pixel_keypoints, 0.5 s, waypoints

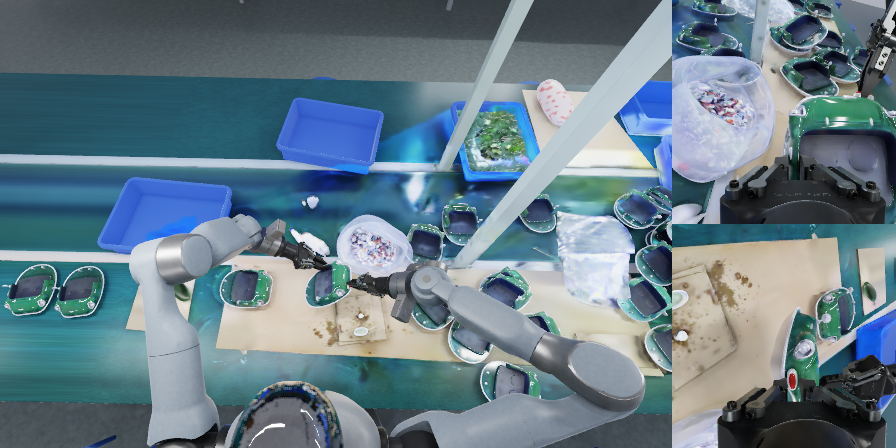R 44 184 1069, -63 11 77, -70 -51 -50, 14. L -32 139 1153, 79 40 47, -1 77 -64, 14. Camera 1233, 1 -47 -88

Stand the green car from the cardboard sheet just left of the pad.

R547589490523593493514583488 L460544500490567504490560496
